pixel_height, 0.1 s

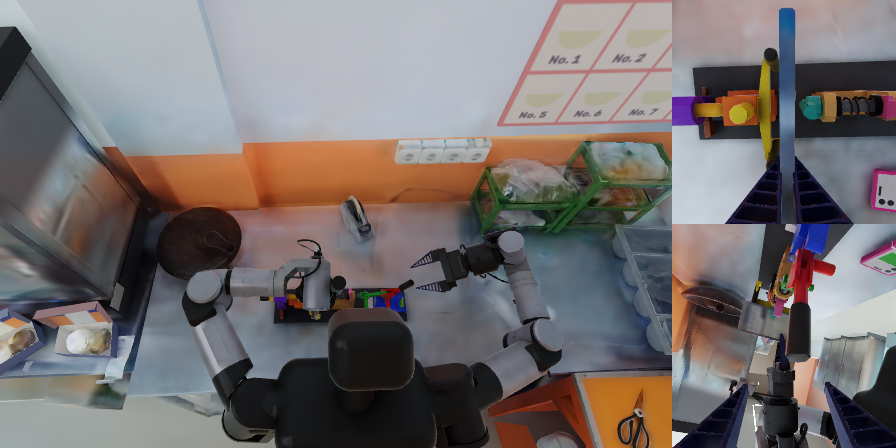R 256 1078 478, -88 47 -8, 22 26 -94, 63. L -50 1145 435, -3 96 29, 100 4 -1, 10. Camera 1320, 1 85 53, 100 -1 0

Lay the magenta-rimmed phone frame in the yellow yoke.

R410274256518487494528 L320291212500501494490
